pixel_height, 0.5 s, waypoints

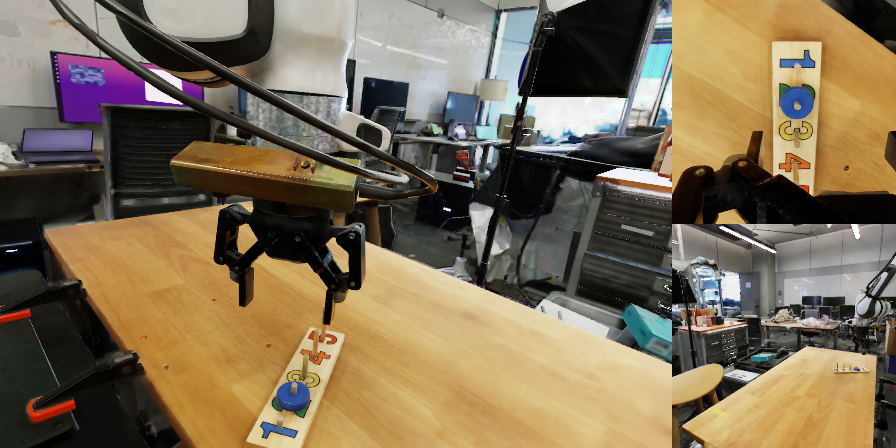R -34 215 358, -1 100 -1, -97 -1 24, 83. Camera 340, 2 31 95, 100 -8 0

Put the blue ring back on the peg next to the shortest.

done
